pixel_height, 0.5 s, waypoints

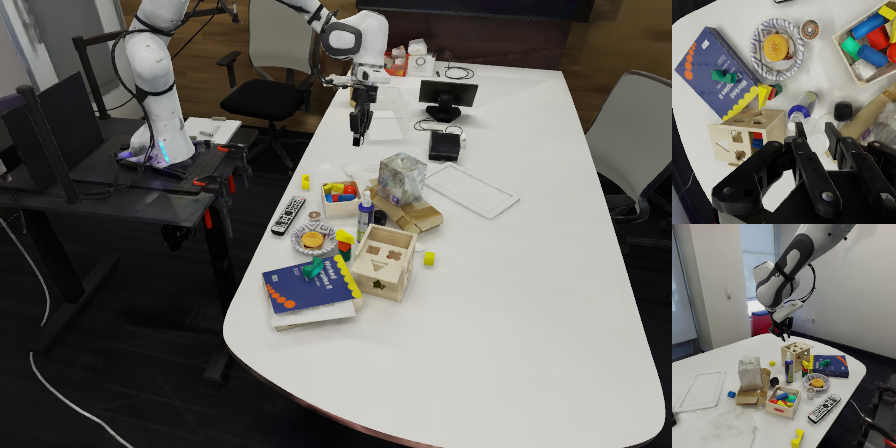R 66 640 1181, -12 94 -32, 40 34 85, 26. Camera 955, 0 63 78, 100 0 0

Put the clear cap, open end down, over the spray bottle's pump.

R368176224486490510474
